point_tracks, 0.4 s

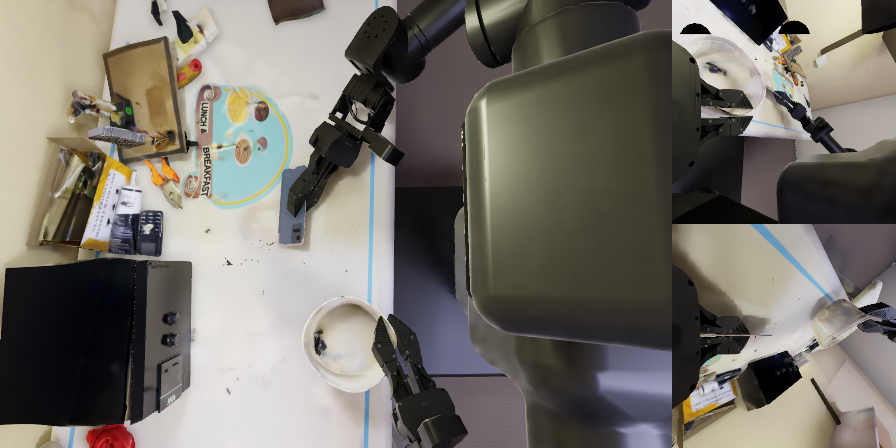R -79 -30 775, -54 80 27, -62 -16 -77, 2. L 85 170 659, -29 -76 59, 96 -18 24, 13. Camera 788, 0 -17 -98
0: (328.2, 157.0, 0.743)
1: (299.6, 209.6, 0.784)
2: (291.8, 207.5, 0.767)
10: (416.1, 398.3, 0.589)
11: (396.1, 323.1, 0.663)
12: (377.7, 327.9, 0.656)

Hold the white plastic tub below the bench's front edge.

0: (328.2, 157.0, 0.743)
1: (299.3, 209.5, 0.783)
2: (292.2, 207.6, 0.767)
10: (391.8, 395.9, 0.609)
11: (370.3, 324.4, 0.682)
12: (359.5, 327.2, 0.676)
